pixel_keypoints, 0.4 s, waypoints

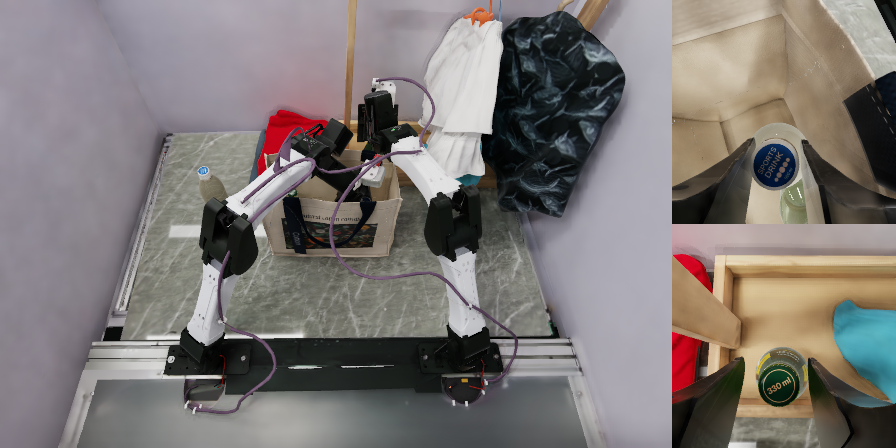R 111 -269 1069, 0 -48 88, 100 0 0, 55. L 78 -42 922, 79 51 33, -32 81 -49, 38. Camera 961, 1 -51 -86

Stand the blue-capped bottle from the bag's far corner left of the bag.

R542378500524360500552360500 L493434495531477504533468484
